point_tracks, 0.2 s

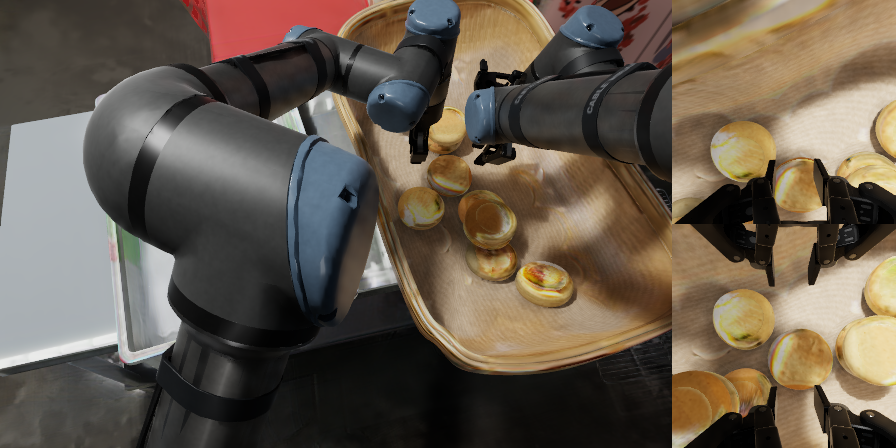R 282 -140 925, -26 43 87, 6 -89 45, 38. L 157 -144 932, 7 46 88, 7 -89 46, 39. Camera 894, -1 -45 -89
0: (516.0, 113.8, 0.821)
1: (481.1, 164.5, 0.912)
2: (478.9, 140.4, 0.939)
10: (421.2, 109.6, 0.826)
11: (415.5, 138.9, 0.946)
12: (415.8, 163.2, 0.919)

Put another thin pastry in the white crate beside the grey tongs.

0: (518.2, 118.7, 0.842)
1: (483.6, 168.0, 0.932)
2: (481.3, 144.1, 0.959)
10: (425.3, 114.4, 0.848)
11: (418.6, 142.3, 0.968)
12: (419.1, 166.1, 0.941)
